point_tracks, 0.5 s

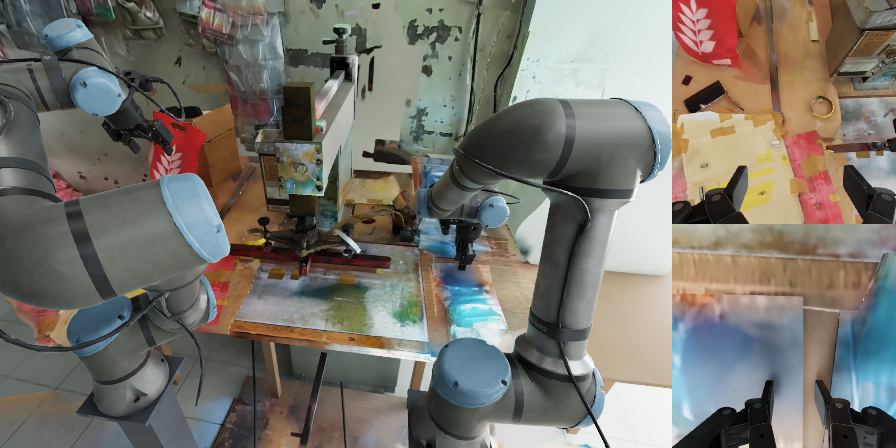R 397 123 1121, 0 83 55, 7 -55 83, 42. L -462 -182 894, 9 50 86, 98 8 -15, 88. Camera 740, 0 -83 -55
0: (468.2, 231.8, 1.055)
1: (462.5, 268.9, 1.096)
2: (458.1, 256.5, 1.147)
10: (126.2, 116.7, 0.791)
11: (174.0, 153.8, 0.886)
12: (135.7, 151.5, 0.902)

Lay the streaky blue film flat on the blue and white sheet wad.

0: (468.1, 232.0, 1.056)
1: (462.4, 269.2, 1.097)
2: (458.0, 256.8, 1.148)
